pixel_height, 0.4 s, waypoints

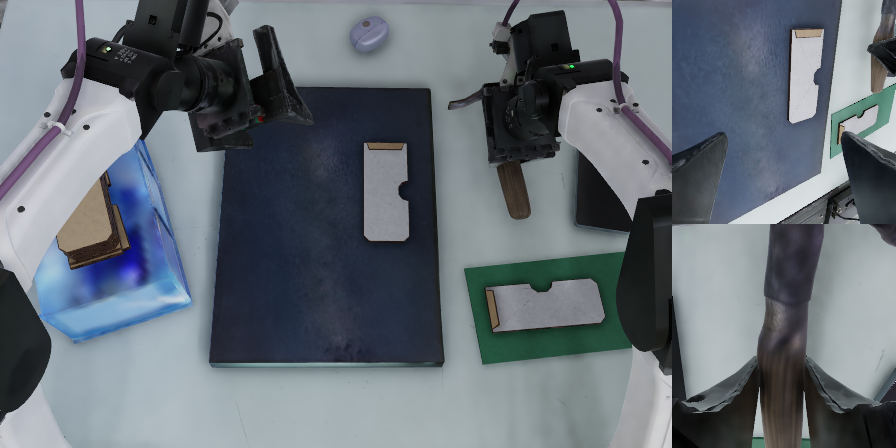R 231 832 455, -6 93 37, 99 2 11, 31. L -74 704 427, 51 76 40, 83 -56 2, 84. Camera 880, 0 92 39, 100 0 0

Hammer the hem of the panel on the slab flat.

R502171018493499496487 L273124176500500500501
